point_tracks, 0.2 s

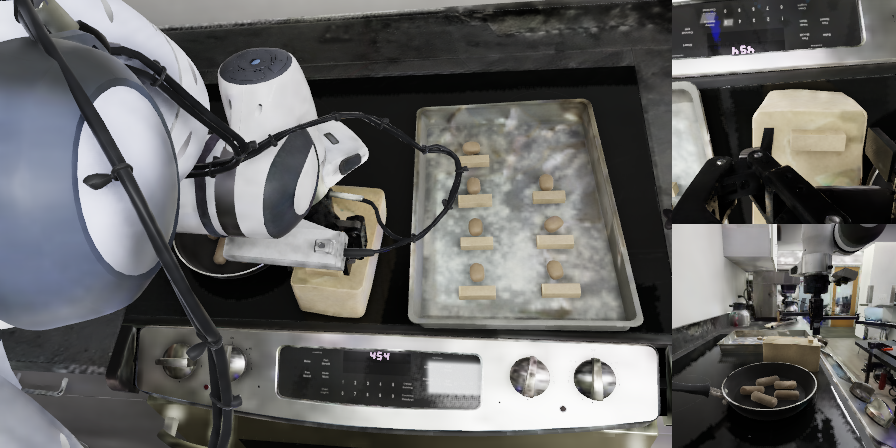R -22 54 911, 15 60 79, -97 -7 24, 73. Camera 872, -17 -58 -80
0: (302.3, 209.7, 0.816)
1: (353.6, 267.9, 0.900)
2: (286.6, 261.9, 0.922)

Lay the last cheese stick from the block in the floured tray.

0: (300.7, 205.3, 0.822)
1: (353.8, 262.0, 0.905)
2: (287.6, 255.8, 0.930)
